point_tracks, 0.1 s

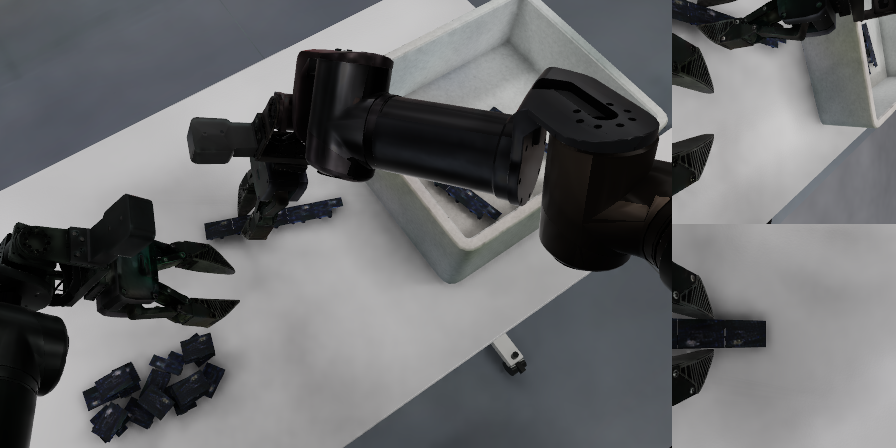R -132 -2 922, -41 49 77, -21 -87 45, 29. L -134 81 796, 72 17 68, 22 87 -44, 40. Camera 834, 0 -46 -89
0: (273.6, 177.6, 0.830)
1: (248.7, 237.2, 0.911)
2: (243.7, 208.3, 0.933)
10: (142.5, 277.4, 0.714)
11: (233.7, 309.9, 0.782)
12: (226.8, 266.2, 0.809)

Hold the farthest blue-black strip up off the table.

0: (274.4, 178.2, 0.830)
1: (248.0, 229.2, 0.918)
2: (246.0, 217.4, 0.927)
10: (142.4, 277.5, 0.714)
11: (233.7, 310.4, 0.782)
12: (226.6, 265.7, 0.809)
